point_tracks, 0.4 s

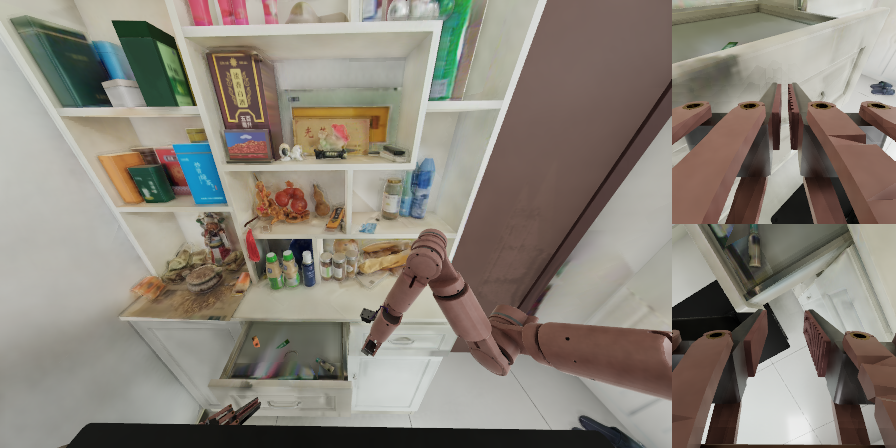R 91 332 519, -19 80 57, 50 -42 76, 30. L -223 493 508, 64 0 77, 73 32 -60, 5. Base. Camera 623, -1 -88 -48
0: (383.6, 322.4, 0.451)
1: (365.3, 352.5, 0.500)
2: (372.1, 336.2, 0.538)
10: (200.5, 447.5, 0.415)
11: (255.7, 410.9, 0.500)
12: (251.3, 402.4, 0.515)
base: (0.000, 0.000, 0.000)

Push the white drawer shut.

0: (383.5, 322.4, 0.451)
1: (365.2, 352.8, 0.500)
2: (372.1, 336.0, 0.539)
10: (212.7, 419.5, 0.454)
11: (261.9, 390.1, 0.539)
12: (257.9, 383.0, 0.554)
base: (0.000, 0.000, 0.001)
